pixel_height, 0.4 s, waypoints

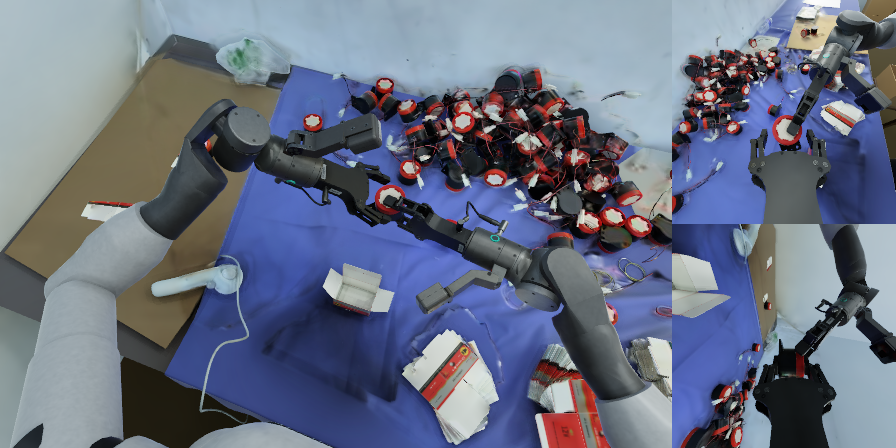R 98 567 342, -82 14 55, -19 -98 -4, 41. L 82 551 353, 83 56 -1, -5 5 -100, 71. Camera 807, 0 88 48, 100 0 0

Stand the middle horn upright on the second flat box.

R392209240500500500459 L391203246500500500459
